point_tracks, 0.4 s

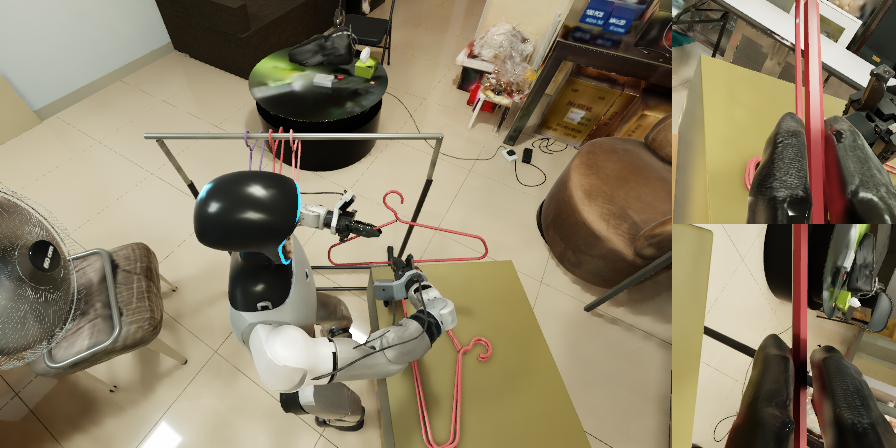R 153 100 833, -24 -38 89, -23 -87 -43, 9. L 101 22 816, 95 27 -16, -27 42 -87, 7. Camera 1584, 0 -58 -81
0: (416.6, 288.9, 0.726)
1: (396.1, 267.4, 0.840)
2: (394.5, 258.2, 0.827)
10: (331.0, 220.2, 0.836)
11: (375.1, 235.1, 0.804)
12: (376.8, 230.4, 0.828)

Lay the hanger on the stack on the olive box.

0: (416.6, 289.2, 0.728)
1: (395.8, 266.3, 0.840)
2: (394.7, 260.0, 0.831)
10: (331.1, 220.1, 0.836)
11: (375.3, 234.5, 0.808)
12: (376.5, 231.0, 0.826)
